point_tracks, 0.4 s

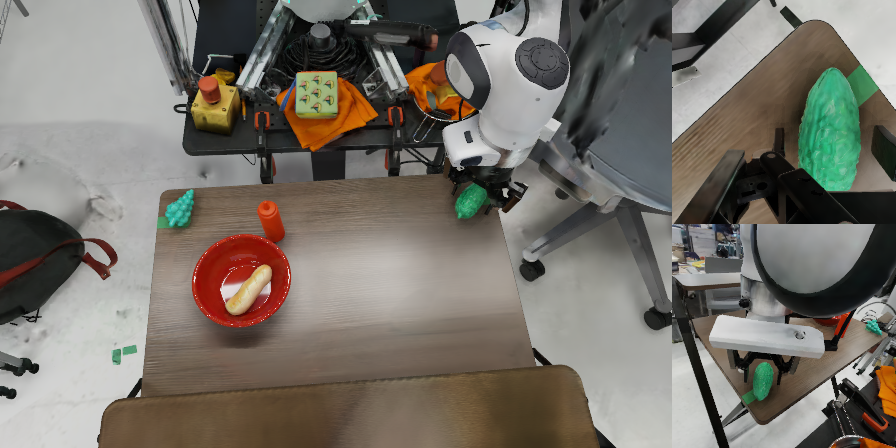R 250 -45 914, -1 45 89, 81 53 -26, 66. Camera 816, 1 -45 -89
0: (491.2, 162.7, 0.807)
1: (452.3, 187.4, 0.925)
2: (493.4, 211.6, 0.903)

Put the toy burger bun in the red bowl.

0: (491.1, 161.3, 0.806)
1: (452.0, 185.9, 0.925)
2: (493.3, 210.3, 0.902)
